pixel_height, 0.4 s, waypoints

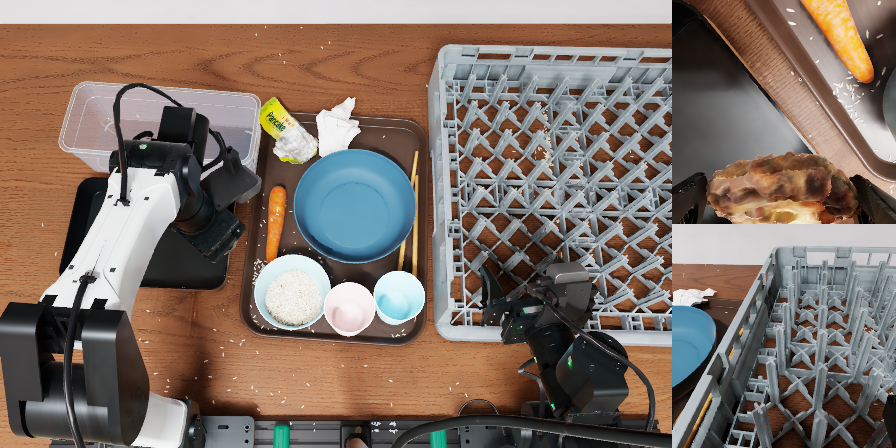R 252 744 205, -14 30 95, 99 4 13, 98. L -184 800 277, 7 100 4, 75 -3 -66, 65. Camera 913, 0 94 34, 100 0 0

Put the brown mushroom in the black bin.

R522269169 L190243086505503498460
